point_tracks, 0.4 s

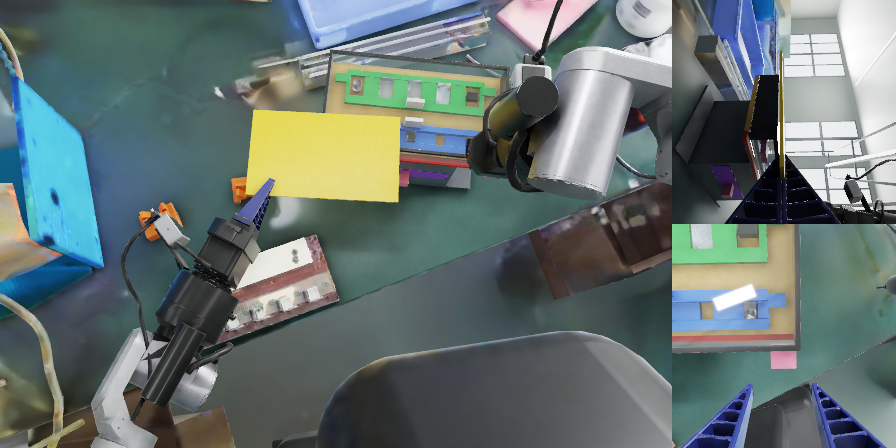R 225 -75 781, 2 -2 100, 99 11 -2, 46. L -94 -55 799, 41 -88 23, 0 -25 -97, 3. Camera 919, 0 -24 -97
0: (528.1, 161.1, 0.661)
1: (476.7, 166.2, 0.782)
2: (524.9, 171.2, 0.780)
10: (229.3, 262.0, 0.772)
11: (267.6, 182.4, 0.788)
12: (269.5, 187.5, 0.810)

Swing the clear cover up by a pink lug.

0: (523.4, 162.2, 0.683)
1: (476.7, 167.5, 0.804)
2: (518.3, 171.9, 0.802)
10: (210.0, 302.2, 0.755)
11: (245.7, 218.6, 0.773)
12: (247.9, 222.2, 0.792)
